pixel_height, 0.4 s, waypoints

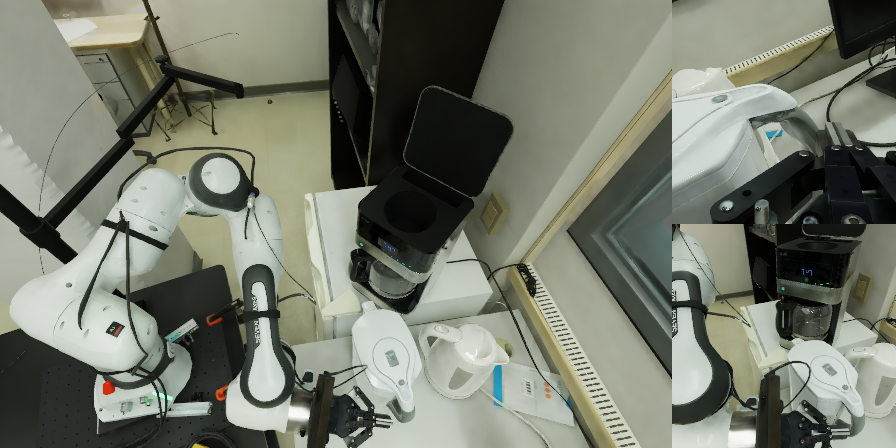R 110 863 117, 98 18 -9, -14 30 -94, 0. Camera 943, 0 80 61, 100 0 0

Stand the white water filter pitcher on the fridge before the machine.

R387421079498497499538
